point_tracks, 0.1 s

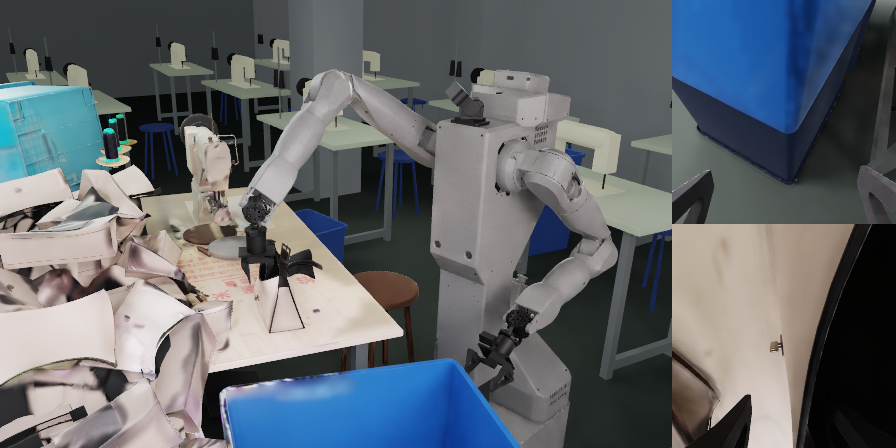R -223 159 1810, 0 94 34, 99 -5 12, 44. L 399 436 1755, -63 70 -34, -67 -25 70, 89. Base. Head -46 47. Camera 879, 0 -94 -34
0: (256.3, 240.3, 1.768)
1: (247.0, 279.8, 1.806)
2: (269.4, 278.5, 1.814)
10: (502.4, 347.4, 1.796)
11: (463.4, 372.3, 1.794)
12: (495.8, 389.1, 1.717)
base: (0.000, 0.000, 0.000)
head: (-0.797, 0.829)

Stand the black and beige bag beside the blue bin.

0: (257.2, 231.5, 1.759)
1: (248.4, 271.8, 1.795)
2: (271.4, 270.1, 1.803)
10: (502.3, 347.4, 1.796)
11: (463.4, 372.3, 1.794)
12: (495.8, 389.1, 1.717)
